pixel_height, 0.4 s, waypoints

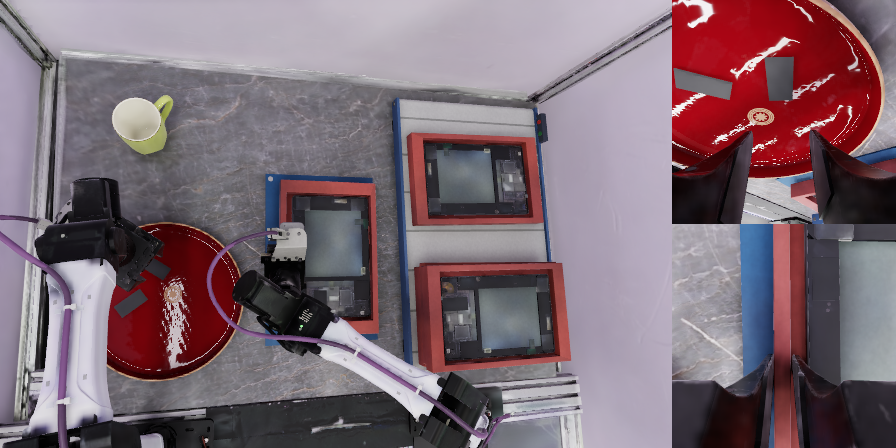R 94 861 48, 5 67 74, 100 -8 1, 13. L -159 817 27, -3 100 1, 54 0 84, 44. Camera 900, 23 96 13, 97 -23 0

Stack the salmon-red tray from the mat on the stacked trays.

R286251099505501504487 L146264083500501500501
